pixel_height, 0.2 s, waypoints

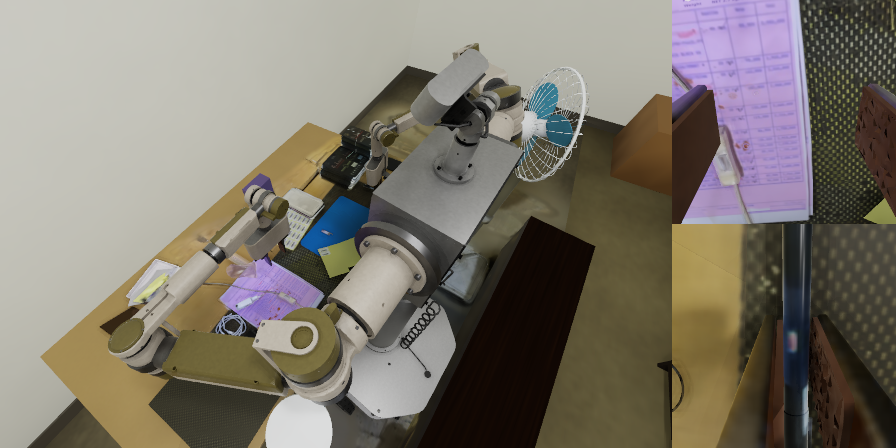R 183 919 855, 13 99 -6, -45 0 -89, 10. L -202 828 470, 0 100 0, 62 -1 78, 56. Camera 951, 0 81 59, 100 0 0

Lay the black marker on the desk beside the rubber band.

R384181034501507500493 L275255123500500500501
